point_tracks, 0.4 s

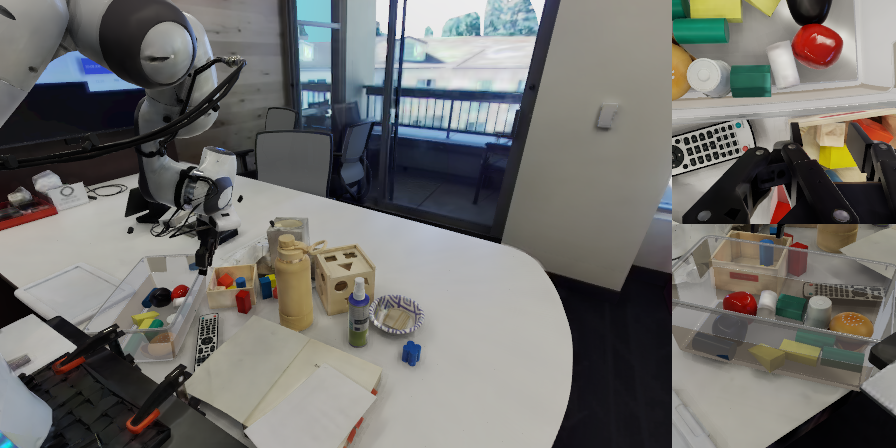R -365 120 953, -27 85 44, 0 -46 89, 40. Camera 653, -1 -90 -44
0: (210.3, 230.6, 0.900)
1: (201.8, 273.3, 0.926)
2: (209.1, 260.9, 0.980)

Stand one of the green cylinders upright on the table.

0: (187.4, 224.2, 0.888)
1: (186.8, 271.8, 0.885)
2: (177.6, 264.8, 0.924)
